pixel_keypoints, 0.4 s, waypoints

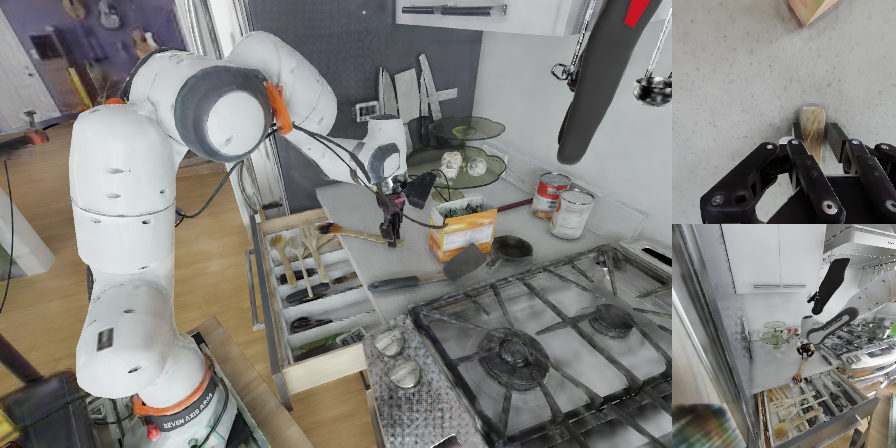R 163 43 925, 15 83 54, -43 55 -72, 29. Camera 590, -10 -82 -57

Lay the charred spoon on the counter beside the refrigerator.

R556475511561527497559533520
